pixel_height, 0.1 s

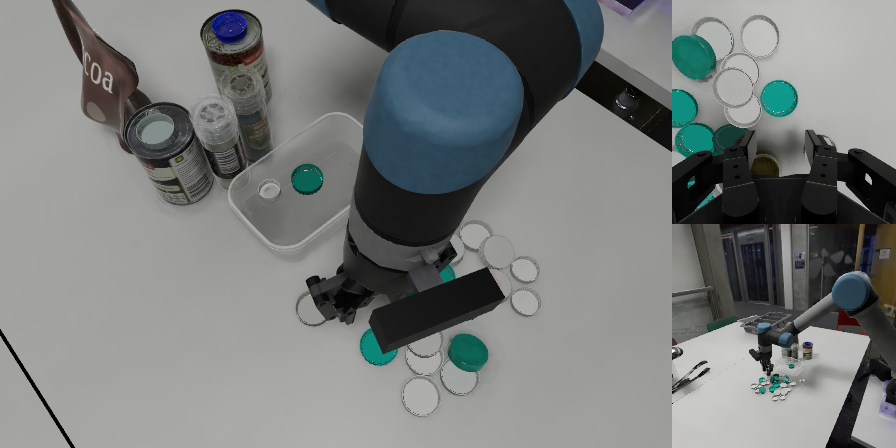R 32 487 162, -8 100 -4, -92 -9 -38, 44. Camera 547, -1 89 46, 100 1 0

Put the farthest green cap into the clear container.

R478307093491481518511
